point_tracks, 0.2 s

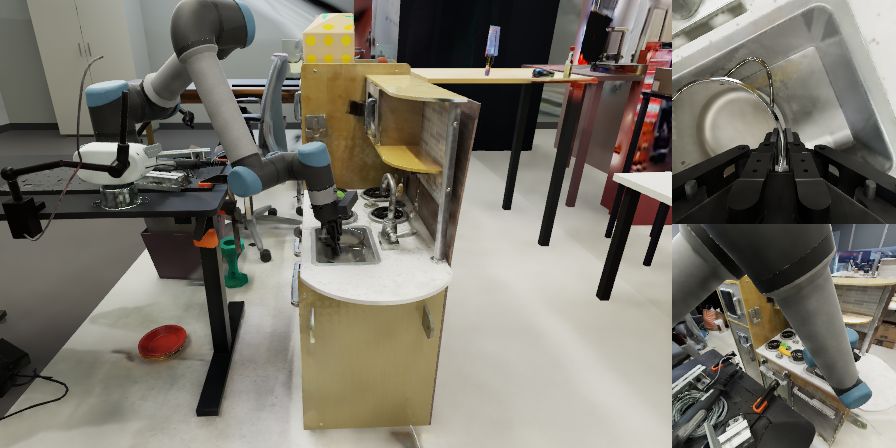R 0 69 1211, 20 87 45, -33 49 -81, 6. Camera 612, 0 -92 -40
0: (327.1, 210.9, 1.158)
1: (337.7, 246.4, 1.222)
2: (334.6, 251.3, 1.201)

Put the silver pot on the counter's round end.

0: (326.8, 192.0, 1.133)
1: (337.4, 229.8, 1.195)
2: (334.9, 233.5, 1.179)
